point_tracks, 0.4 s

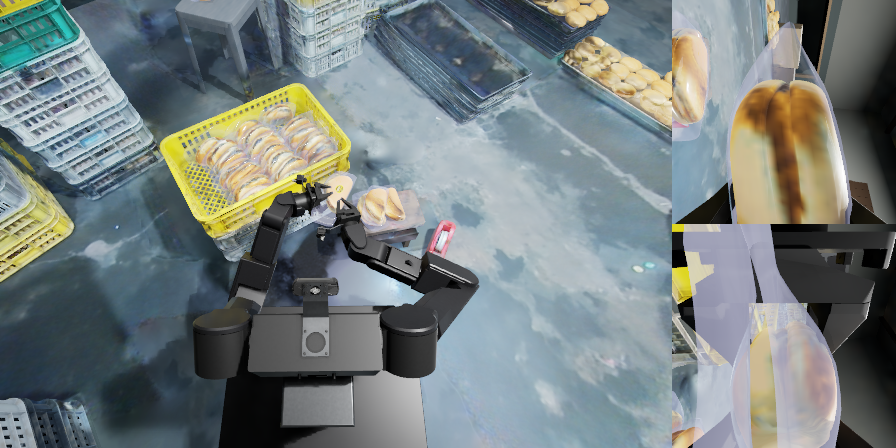R 11 -66 1132, -32 -81 49, 10 -54 -83, 36. L -5 -96 1154, 94 -23 26, 10 -54 -83, 44. Camera 1445, 0 -46 -89
0: (352.5, 234.5, 1.073)
1: (338.7, 208.6, 1.155)
2: (340.5, 198.2, 1.109)
10: (299.1, 202.7, 1.122)
11: (335.5, 188.4, 1.127)
12: (333.6, 200.5, 1.181)

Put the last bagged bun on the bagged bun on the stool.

0: (352.7, 234.4, 1.072)
1: (338.4, 208.4, 1.153)
2: (340.2, 198.4, 1.108)
10: (299.2, 202.7, 1.122)
11: (336.0, 186.1, 1.117)
12: (333.4, 202.7, 1.190)
